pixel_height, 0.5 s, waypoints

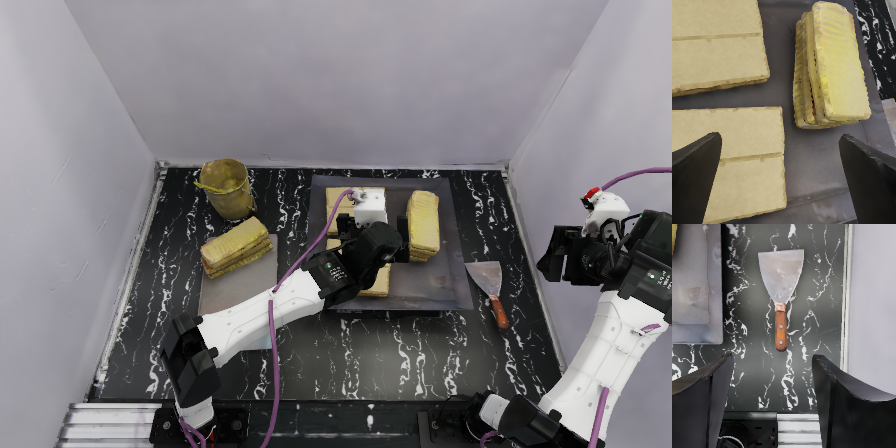R 446 657 335, 0 72 69, 100 0 -1, 59. L 115 722 427, 29 41 87, 95 -27 -19, 87. Camera 985, 2 85 53, 100 -3 0

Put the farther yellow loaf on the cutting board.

R560262328500500500501 L408233261514497518501
